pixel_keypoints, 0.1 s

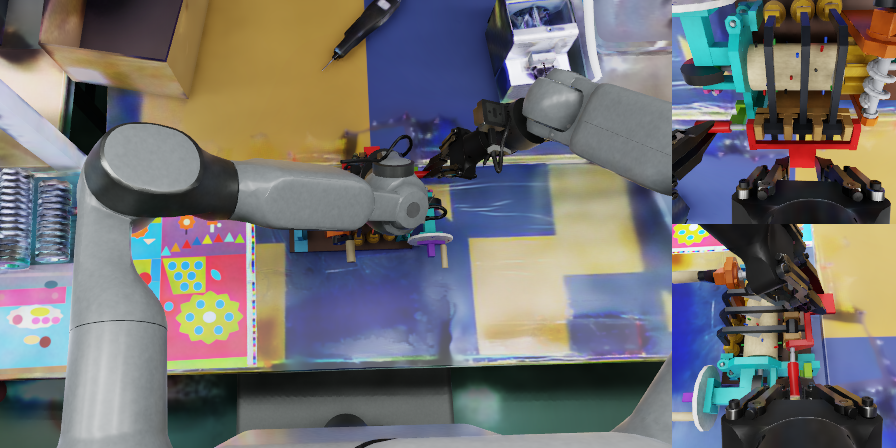R 169 -95 1081, -49 26 83, -3 -96 28, 12. L 68 -128 1080, -2 -31 95, -100 4 -1, 30. Camera 1135, 0 -26 -96

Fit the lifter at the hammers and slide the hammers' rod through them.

R634392499591430502589415498 L542418500531398500542397500
